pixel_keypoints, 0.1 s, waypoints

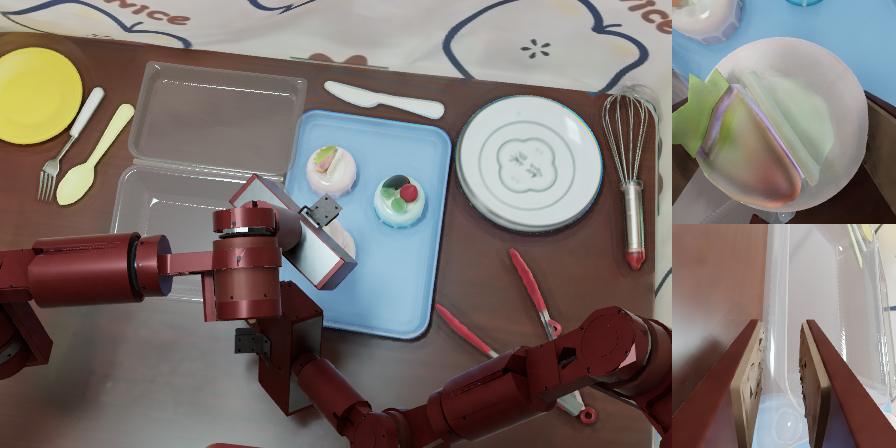R -112 103 1147, -54 -44 71, 7 -87 -49, 14. L -23 18 1101, 22 8 97, 71 68 -21, 59. Camera 1167, 0 -30 -95

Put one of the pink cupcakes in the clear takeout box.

R460697500413631498414609503 L383524499433543504385508497
